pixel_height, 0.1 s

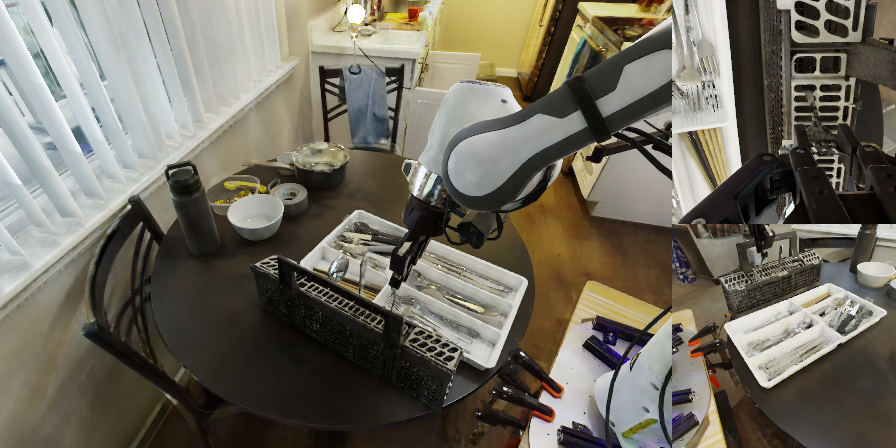R 110 503 447, -26 95 -17, -54 -28 -79, 26. Camera 731, -1 64 77, 100 1 0

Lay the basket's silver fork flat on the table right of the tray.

R408250284501502499474
